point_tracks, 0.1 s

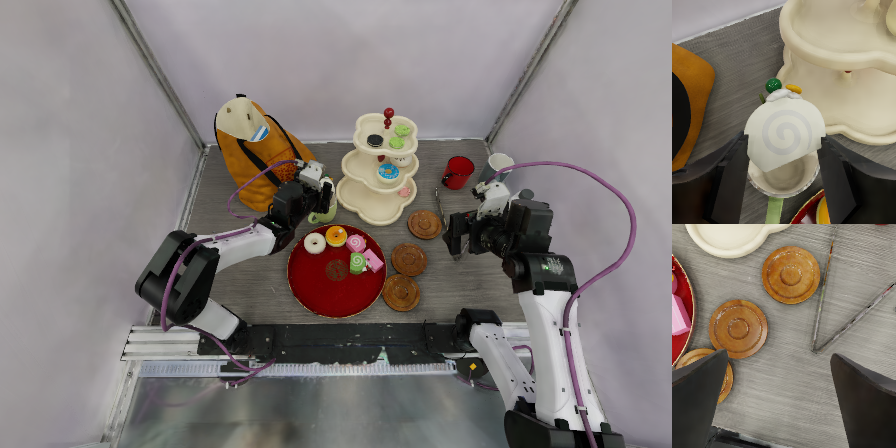R 312 20 709, -19 -36 91, 97 -24 11, 82. L -40 -104 854, 45 -64 63, 89 39 -23, 53. Camera 854, -2 -50 -87
0: (497.1, 254.4, 0.600)
1: (443.7, 237.1, 0.704)
2: (481.8, 227.1, 0.715)
10: (301.3, 213.9, 0.779)
11: (333.4, 193.4, 0.846)
12: (311.7, 184.5, 0.863)

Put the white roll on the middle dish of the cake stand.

0: (497.1, 254.3, 0.600)
1: (443.5, 237.0, 0.704)
2: (481.9, 227.0, 0.715)
10: (302.5, 192.5, 0.785)
11: (341.5, 177.2, 0.826)
12: (326.4, 165.7, 0.849)
